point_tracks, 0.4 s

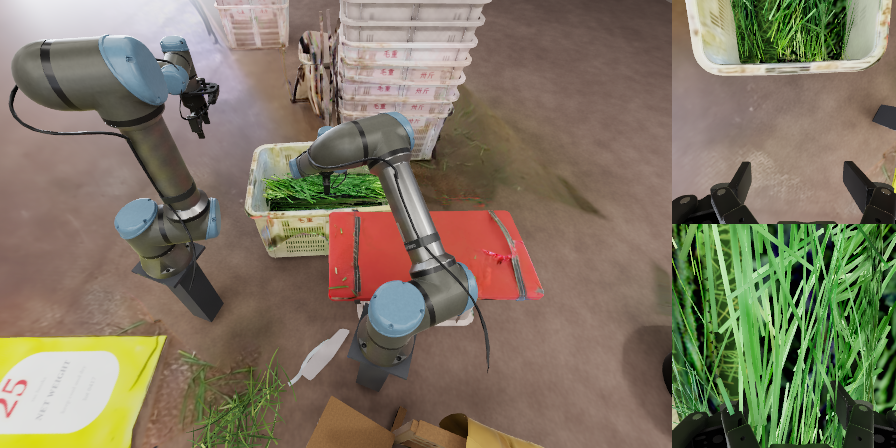R -44 -161 1461, -1 63 78, 6 78 -62, 73. L -495 -352 1190, -1 62 79, 4 78 -62, 88. Camera 1305, 0 -62 -79
0: (326.2, 169.8, 1.368)
1: (326.0, 182.4, 1.490)
2: (326.8, 196.7, 1.432)
10: (194.0, 101.7, 1.096)
11: (202.0, 139.8, 1.157)
12: (208.0, 122.7, 1.223)

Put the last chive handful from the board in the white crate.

0: (326.3, 173.2, 1.382)
1: (326.1, 185.5, 1.505)
2: (326.9, 199.6, 1.447)
10: (194.1, 101.7, 1.096)
11: (202.0, 139.8, 1.157)
12: (208.0, 122.7, 1.223)
